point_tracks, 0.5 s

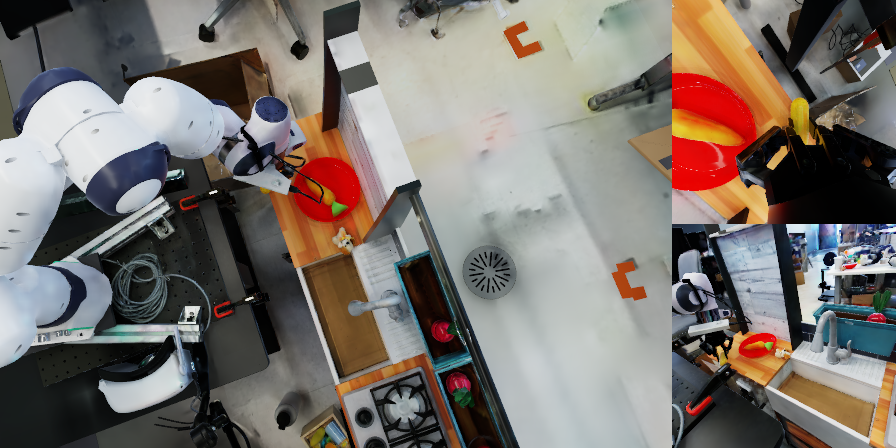R -185 -127 1300, -16 31 94, -96 -28 -7, 31. Camera 1388, 0 -17 -99
0: (269.6, 158.1, 1.188)
1: (277.3, 180.1, 1.302)
2: (259.4, 174.7, 1.299)

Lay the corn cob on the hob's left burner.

0: (268.6, 155.8, 1.166)
1: (271.1, 176.7, 1.279)
2: (263.9, 174.6, 1.277)
